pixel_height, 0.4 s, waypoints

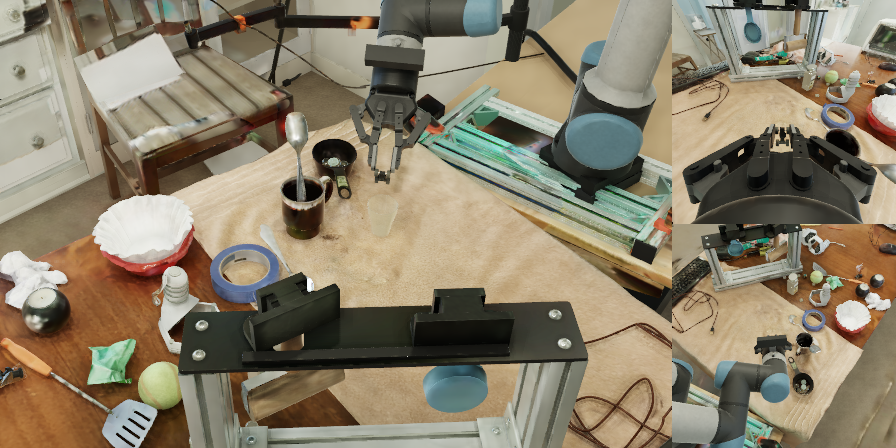R 78 757 1003, -14 60 -79, -99 -1 16, 23. Camera 910, 0 67 75, 100 0 0

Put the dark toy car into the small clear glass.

R383179114499500499478
